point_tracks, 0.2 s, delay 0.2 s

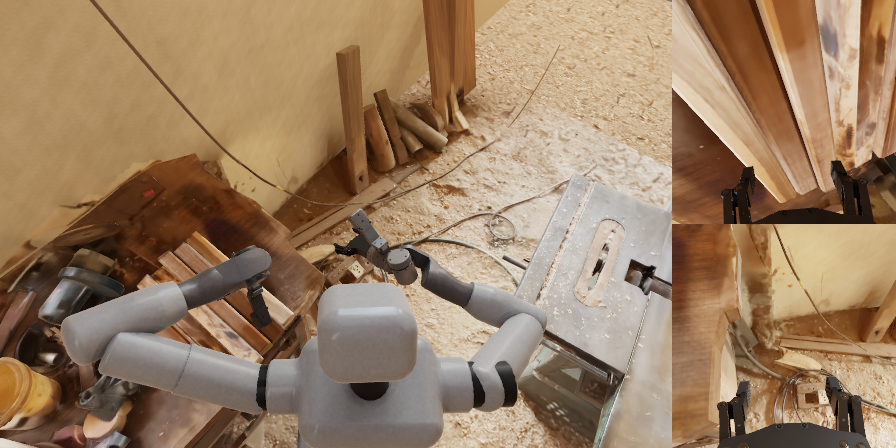R 31 43 1218, -54 -26 80, 74 -60 30, 72. L -286 183 1120, -37 35 86, -77 39 -50, 72. Camera 1194, -2 -53 -85
0: (370.3, 250.5, 1.122)
1: (335.1, 247.5, 1.204)
2: (357.2, 228.9, 1.232)
10: (240.9, 279.5, 1.017)
11: (218.5, 297.5, 1.097)
12: (248.1, 282.0, 1.143)

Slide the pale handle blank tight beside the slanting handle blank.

done
